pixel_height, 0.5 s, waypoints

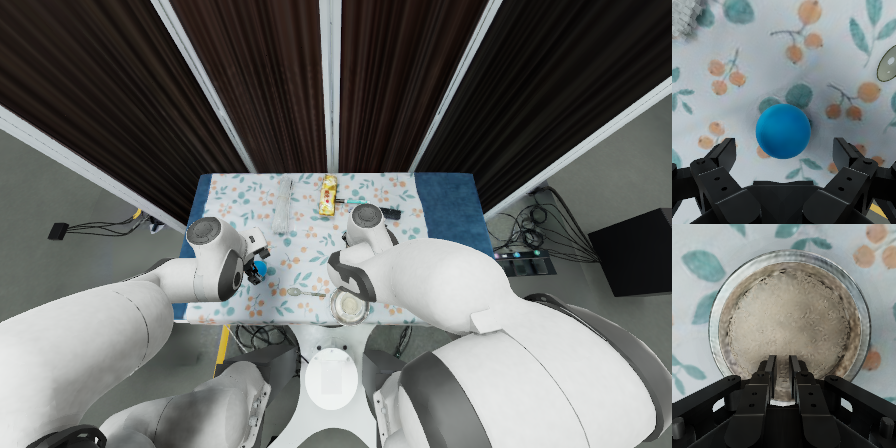R 81 838 247, 2 100 4, 82 0 -58, 13. L -269 796 180, 0 100 0, 51 0 -86, 85. Camera 881, 0 92 38, 100 0 0

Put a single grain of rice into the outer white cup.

R358250043499501500487 L254266085500500500499
